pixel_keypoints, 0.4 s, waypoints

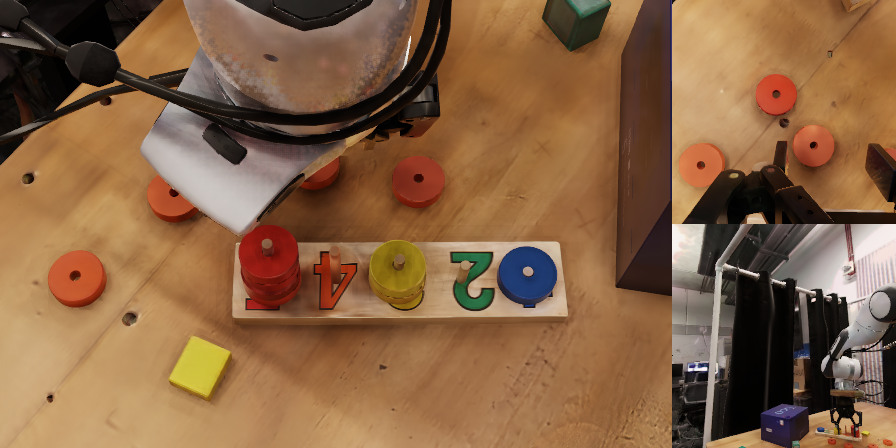R -11 -56 625, 0 11 99, 100 -7 1, 56. Camera 581, 0 -45 -89

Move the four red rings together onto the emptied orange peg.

R446262412395430412506370429
